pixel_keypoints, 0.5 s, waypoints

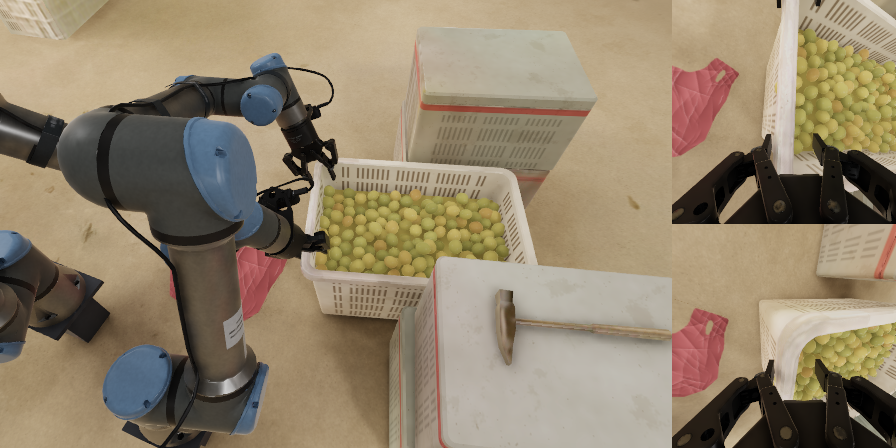R -35 -116 1047, 38 75 55, 92 -23 -32, 56. L -54 63 915, 36 25 90, 92 -22 -31, 56. Camera 1073, 0 -57 -82

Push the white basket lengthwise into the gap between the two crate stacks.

R470375501476440502505428499 L454529505494538503464549505
